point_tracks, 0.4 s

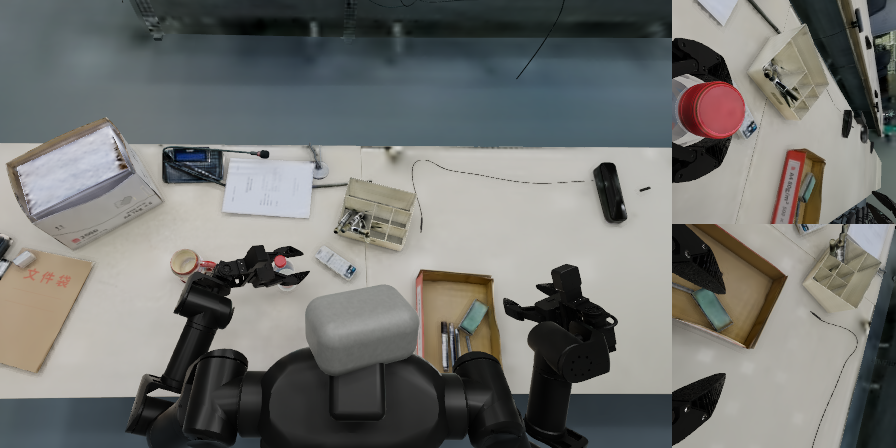R 478 178 1102, -21 -17 96, 93 -34 14, 92. L -93 115 1227, 81 -8 58, 34 88 -35, 52. Camera 1311, 2 -38 -92
0: (550.7, 308.5, 0.986)
1: (499.9, 299.8, 1.094)
2: (537.3, 284.4, 1.110)
10: (266.7, 269.3, 1.157)
11: (307.8, 274.8, 1.214)
12: (300.2, 252.3, 1.239)

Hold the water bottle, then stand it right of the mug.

10: (266.5, 269.6, 1.156)
11: (309.7, 281.9, 1.206)
12: (298.0, 246.8, 1.246)
